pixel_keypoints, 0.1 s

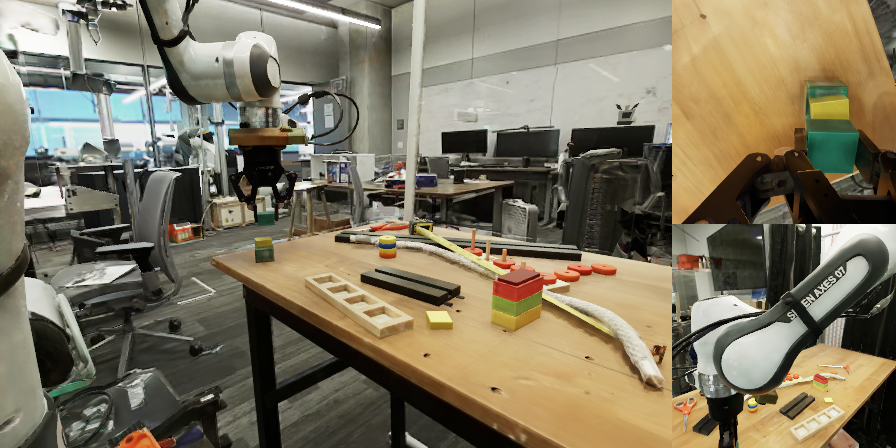R -146 -17 773, 3 98 20, -98 7 -19, 34. Camera 227, -3 -98 -20

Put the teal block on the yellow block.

R422407496431493492421493500
